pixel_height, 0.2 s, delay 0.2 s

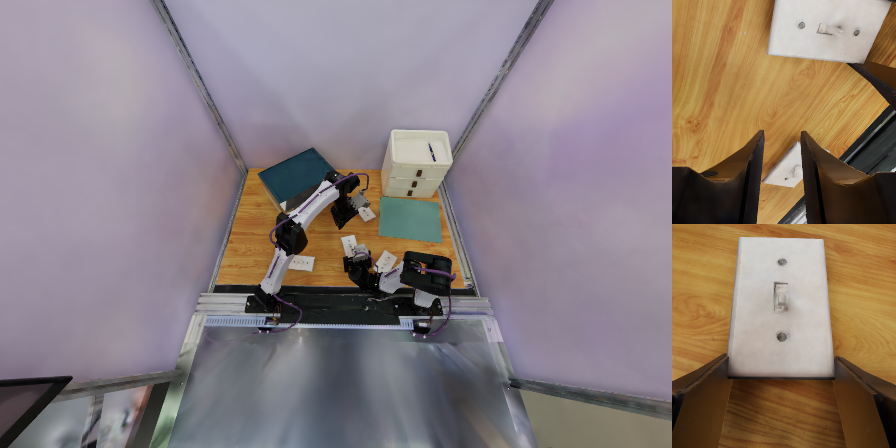R 78 929 369, -23 32 92, 97 -2 25, 69. L 15 812 470, 22 97 -10, 42 -19 -89, 23. Camera 954, 0 86 50, 100 0 0

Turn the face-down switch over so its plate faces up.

R352257024499498501487 L339226122508509521499
